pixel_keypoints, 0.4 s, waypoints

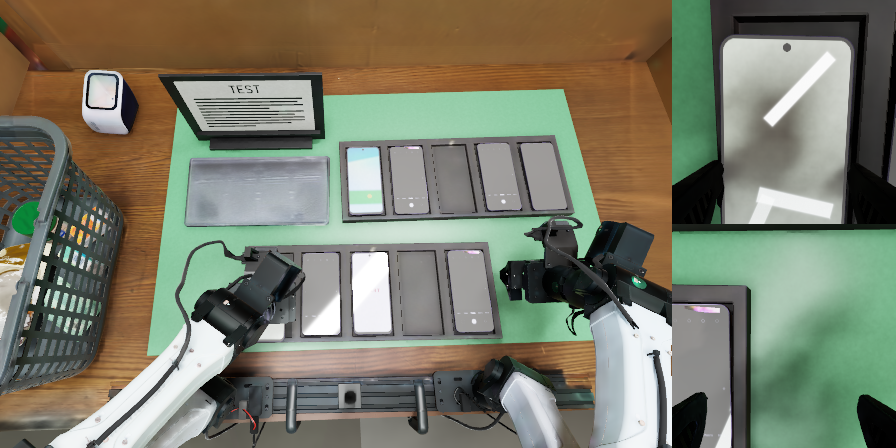R 359 93 706, -2 0 100, 100 -3 2, 89. L -134 141 737, -5 3 100, 100 1 5, 75. Camera 791, 0 -33 -94

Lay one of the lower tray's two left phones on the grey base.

R732590500664576500719573500 L422617478457597480413597484
